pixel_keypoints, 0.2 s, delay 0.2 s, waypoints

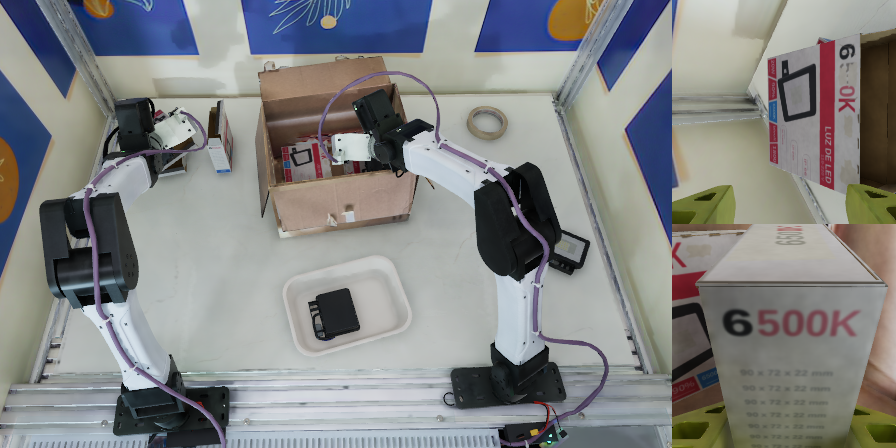R 88 -169 1043, -4 -18 98, -8 -98 -18, 37. L -396 -190 1039, -26 -38 89, 46 76 46, 45. Camera 942, -1 -51 -86

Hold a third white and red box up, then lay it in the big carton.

R547385498541423500538354499 L312388500325385499308351501
